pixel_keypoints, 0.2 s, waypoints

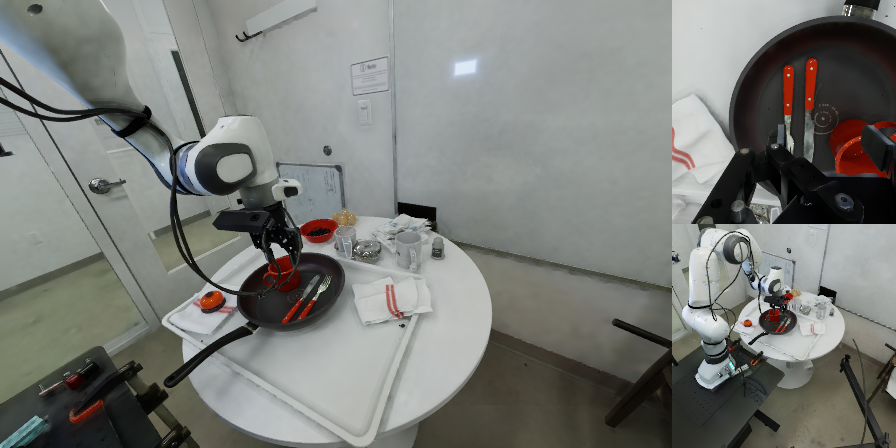R -133 95 633, 16 88 44, -90 -5 43, 71. Camera 517, -14 -89 -44

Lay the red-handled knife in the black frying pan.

R430492486456560489430553483
